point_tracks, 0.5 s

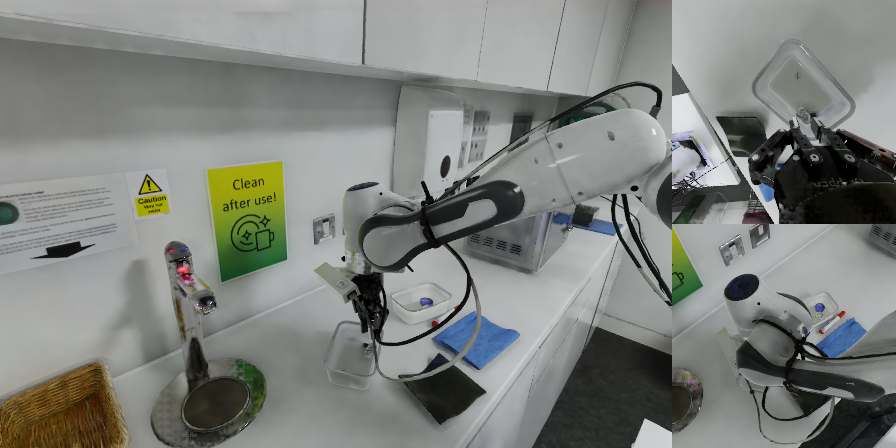R 76 248 749, 7 95 30, -46 -24 85, 29. Camera 555, 1 -94 -33
0: (366.7, 285.0, 0.712)
1: (375.1, 337.2, 0.728)
2: (363.3, 326.1, 0.770)

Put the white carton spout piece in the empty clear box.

0: (362.5, 297.6, 0.725)
1: (370.5, 348.7, 0.740)
2: (359.4, 337.0, 0.783)
